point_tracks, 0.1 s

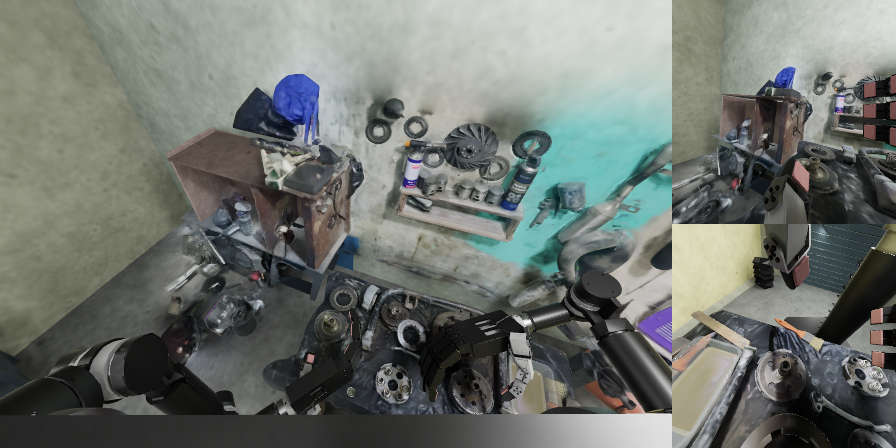R 364 400 656, -43 60 -67, -54 43 73, 114, tips -36 85 167, 55 207 224, 54 235 200, 52 252 167. L -56 354 799, 32 17 93, -39 92 -3, 114, tips -32 -93 162, 45 -215 210, 41 -241 185, 37 -257 151. Base. Camera 927, 0 -71 -71
0: (490.3, 345.9, 0.737)
1: (515.8, 391.3, 0.608)
2: (463.1, 390.5, 0.705)
3: (-0.036, 0.085, 0.167)
4: (0.055, 0.207, 0.224)
5: (0.054, 0.235, 0.200)
6: (0.052, 0.252, 0.167)
10: (298.4, 357.1, 0.687)
11: (308.0, 366.8, 0.797)
12: (325.9, 323.9, 0.801)
13: (-0.032, -0.093, 0.162)
14: (0.045, -0.215, 0.210)
15: (0.041, -0.241, 0.185)
16: (0.037, -0.257, 0.151)
base: (0.000, 0.000, 0.000)

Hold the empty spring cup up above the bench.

0: (490.1, 345.9, 0.737)
1: (515.7, 391.3, 0.608)
2: (463.1, 390.5, 0.705)
3: (-0.036, 0.085, 0.166)
5: (0.054, 0.234, 0.200)
10: (301.8, 360.2, 0.671)
11: (316.6, 378.5, 0.764)
12: (331.9, 330.8, 0.785)
13: (-0.031, -0.093, 0.162)
14: (0.046, -0.215, 0.210)
15: (0.042, -0.241, 0.185)
base: (0.000, 0.000, -0.001)
